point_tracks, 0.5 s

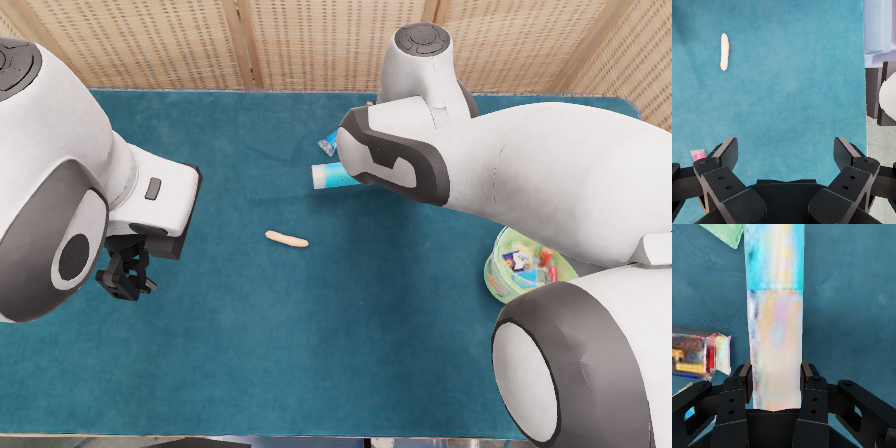R 102 -109 886, -1 37 93, 13 92 -36, 37. L -221 33 586, -2 38 92, -15 91 -38, 85. Camera 872, 1 -36 -93
0: (399.1, 131.0, 0.775)
1: (387.8, 153.1, 0.897)
2: (392.9, 179.8, 0.876)
10: (119.0, 210.5, 0.475)
11: (145.1, 291.0, 0.566)
12: (169.8, 212.2, 0.606)

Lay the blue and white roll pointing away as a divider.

0: (391.6, 144.1, 0.765)
1: (381.8, 173.4, 0.880)
2: (385.7, 182.6, 0.873)
